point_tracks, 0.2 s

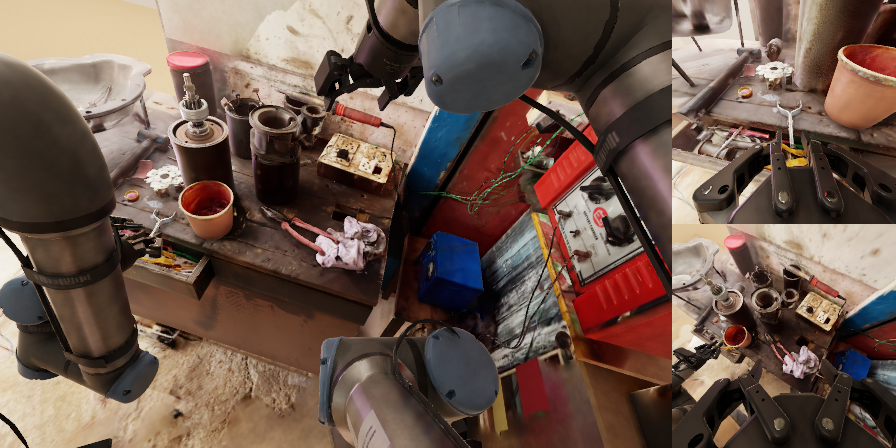R 29 -190 496, -27 20 94, 95 -12 30, 87. L -450 31 743, -2 -26 97, 99 14 6, 32. Camera 666, 14 -63 -76
0: (385.3, 52.4, 0.383)
1: (322.1, 106.4, 0.480)
2: (383.6, 106.0, 0.512)
10: (116.8, 254.1, 0.627)
11: (160.9, 238.2, 0.744)
12: (138.7, 235.2, 0.741)

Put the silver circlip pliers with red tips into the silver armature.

10: (117.4, 254.8, 0.629)
11: (158.5, 238.1, 0.746)
12: (142.0, 235.9, 0.743)
